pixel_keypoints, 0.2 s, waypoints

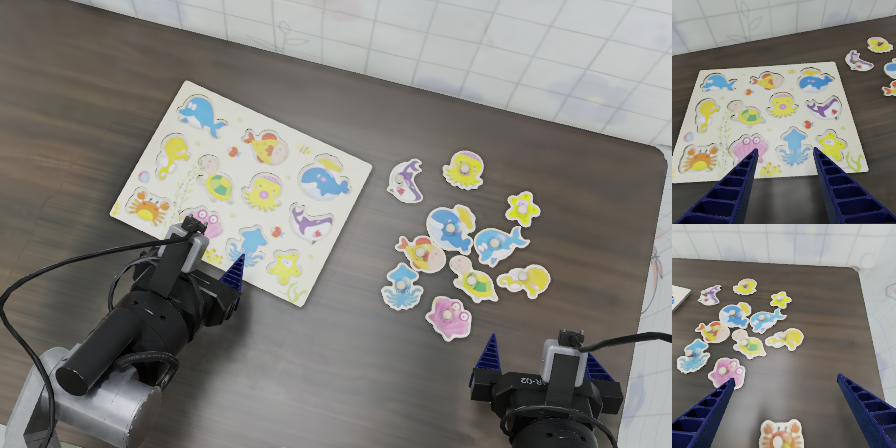R 245 147 1017, 7 -61 79, 100 10 -2, 103. L -146 31 1049, 37 -54 76, 88 46 -11, 57. Camera 1117, 0 -25 -97

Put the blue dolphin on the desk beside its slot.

L361617505428550505398520502
